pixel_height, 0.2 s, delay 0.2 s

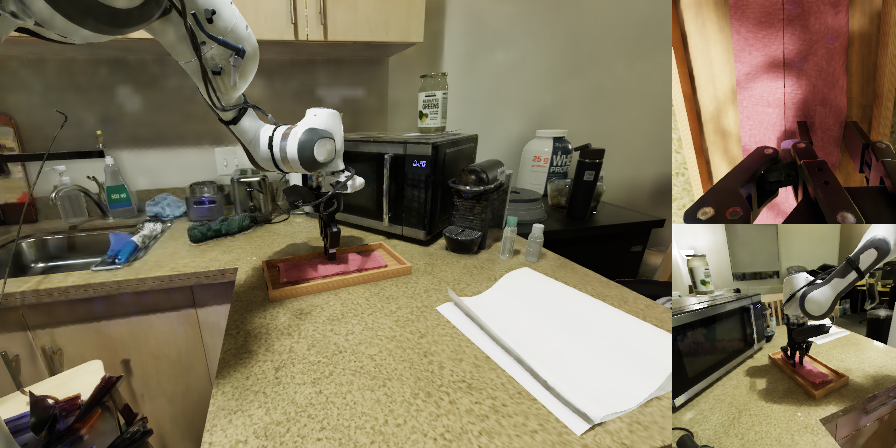R -26 337 725, 0 100 -1, -26 1 97, 32. Camera 375, -1 33 94, 100 3 0

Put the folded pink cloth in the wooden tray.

R329231100501500501514
